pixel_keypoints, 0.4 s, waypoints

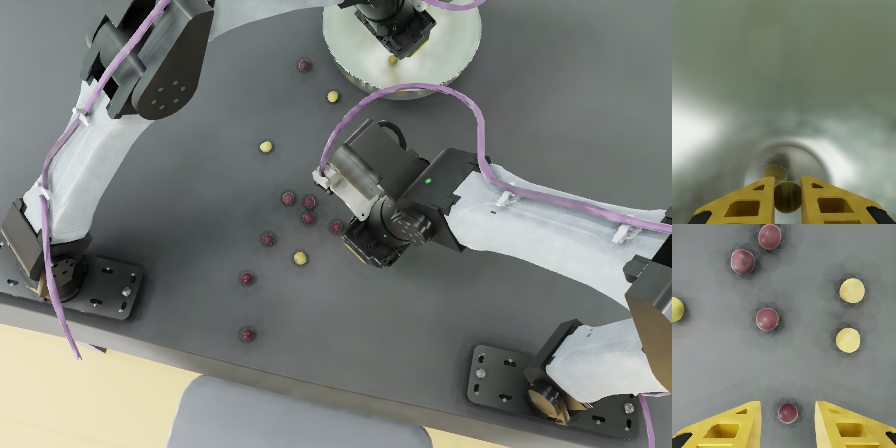R 44 9 861, -23 14 96, 67 -70 26, 23. L 99 -258 957, 33 8 94, 60 75 -28, 9. Camera 858, 0 -35 -94

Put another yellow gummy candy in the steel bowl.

R567500511525544509549503511 L552186515577245515567228514
